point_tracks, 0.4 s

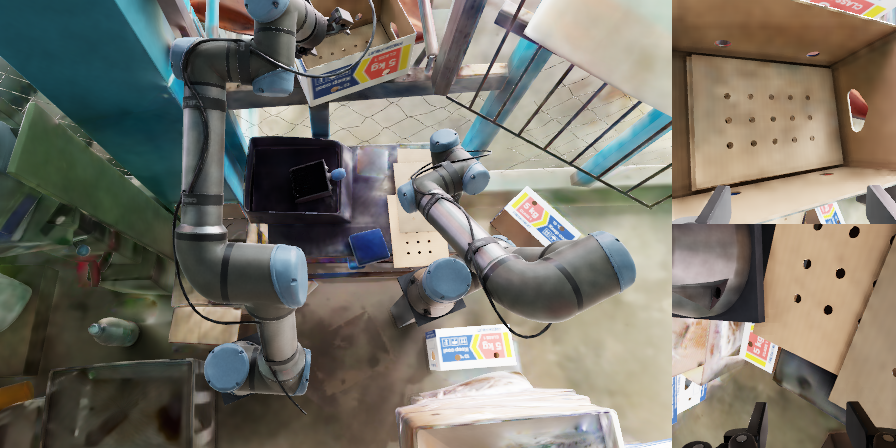R 352 -9 1403, 21 68 71, -32 -63 70, 55. L -12 -425 1070, 36 -15 92, 84 -38 -39, 87. Camera 2031, 0 -30 -95
0: (449.3, 192.6, 1.319)
1: (457.0, 228.9, 1.377)
2: (444.9, 213.4, 1.430)
10: (309.8, 29.1, 0.959)
11: (350.5, 29.3, 1.049)
12: (312.3, 53.9, 1.091)

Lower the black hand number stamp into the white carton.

0: (391.9, 157.3, 1.325)
1: (397.1, 189.0, 1.414)
2: (389.5, 169.8, 1.448)
10: (309.8, 29.1, 0.959)
11: (350.5, 29.2, 1.049)
12: (312.2, 53.9, 1.091)
